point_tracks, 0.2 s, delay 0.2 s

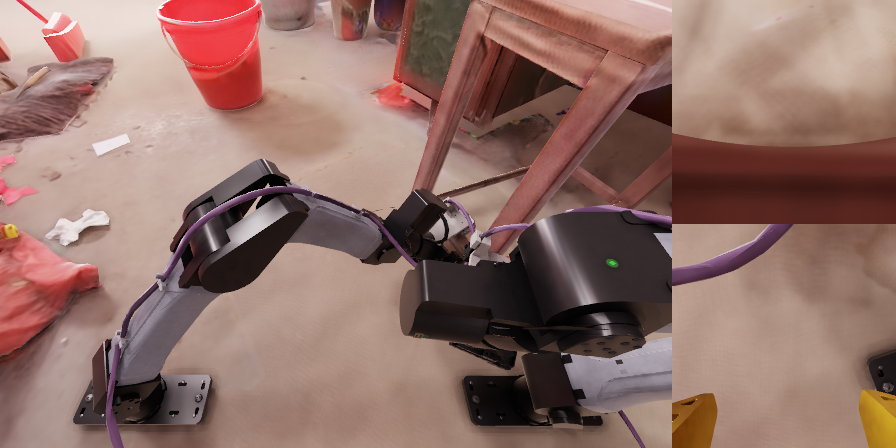R 154 137 417, -4 33 94, 92 39 -10, 70. L 242 56 649, 76 15 63, 38 69 -62, 69. Camera 563, 0 -63 -77
0: (491.2, 319.3, 0.303)
1: (415.7, 308.5, 0.421)
2: (476.9, 335.5, 0.412)
10: (414.0, 243.3, 0.574)
11: (459.8, 265.2, 0.622)
12: (434.9, 235.0, 0.677)

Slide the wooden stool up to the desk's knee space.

0: (490.9, 316.4, 0.306)
1: (417.1, 305.0, 0.425)
2: (477.9, 332.7, 0.414)
10: (409.7, 243.2, 0.571)
11: (456.3, 265.5, 0.618)
12: (431.3, 234.7, 0.674)
